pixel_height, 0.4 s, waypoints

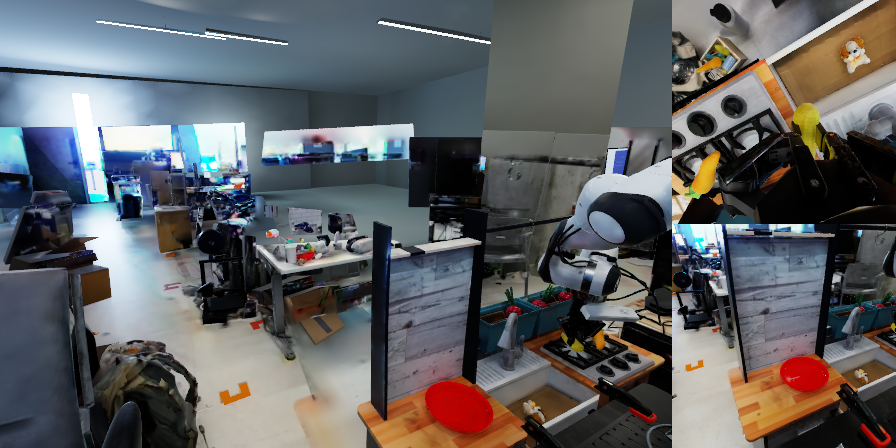R 770 609 922, 0 100 10, -100 -1 6, 23. Camera 841, 0 23 97, 100 0 0

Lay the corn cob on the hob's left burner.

R582331222497503499478
